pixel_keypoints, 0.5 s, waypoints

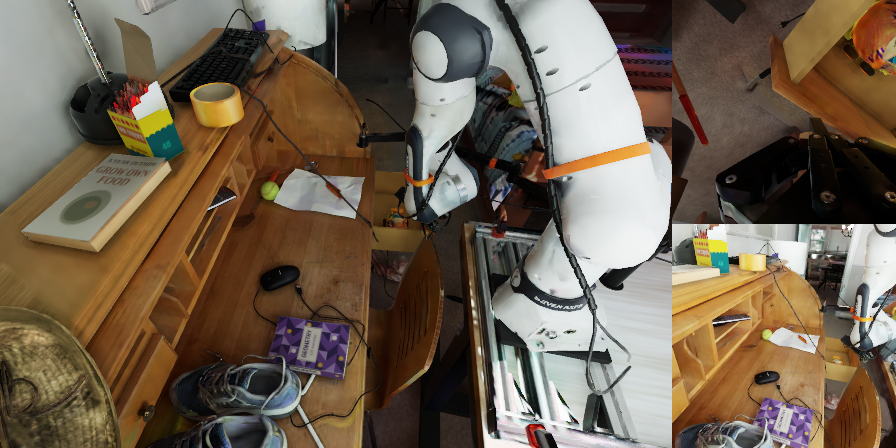R 322 -27 1087, 24 49 84, -53 -66 53, 0. Camera 925, 0 -69 -72

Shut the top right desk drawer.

R607463514606498513603491513
